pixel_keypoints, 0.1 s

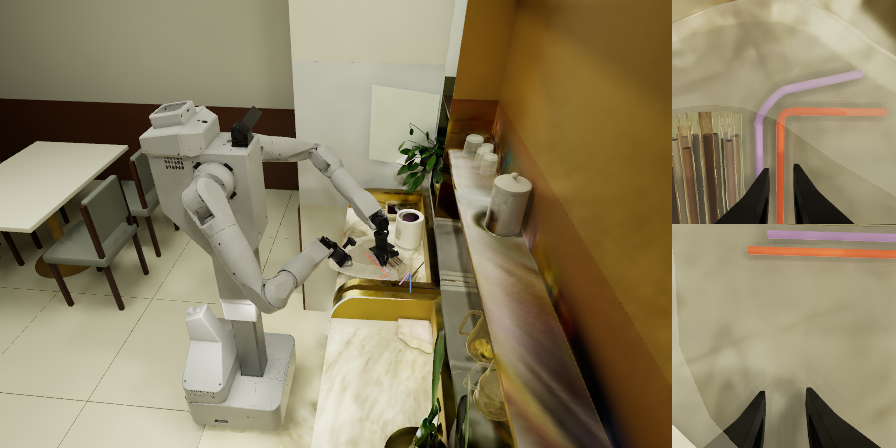R 63 187 2097, 56 43 71, 53 48 -70, 25. L 220 188 2043, 12 92 38, -87 28 -41, 15. Base. Camera 1355, 0 -83 -56

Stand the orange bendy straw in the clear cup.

R499544501511556501516563501 L545527501543564500551559502
